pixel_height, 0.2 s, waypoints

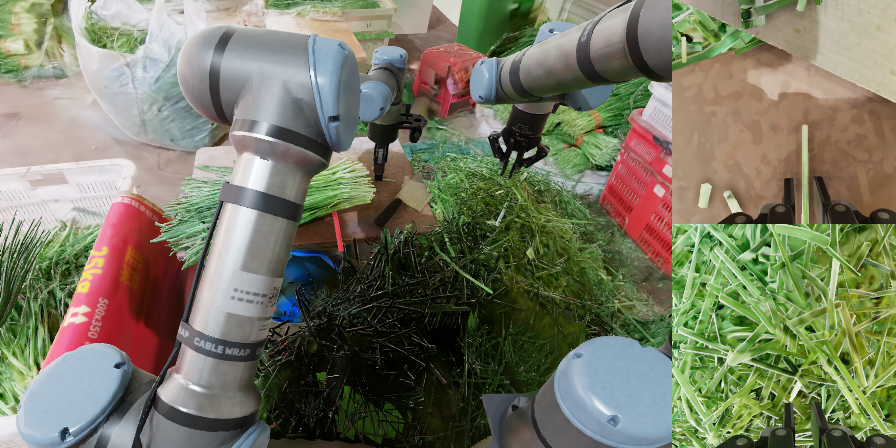R 413 562 764, 0 100 -1, 83 0 -56, 15. L 119 640 855, 0 100 -1, -17 -1 -99, 17. Camera 658, 0 69 72, 100 0 0

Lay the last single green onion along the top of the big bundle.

R508171096500500500499 L379175015500500500499
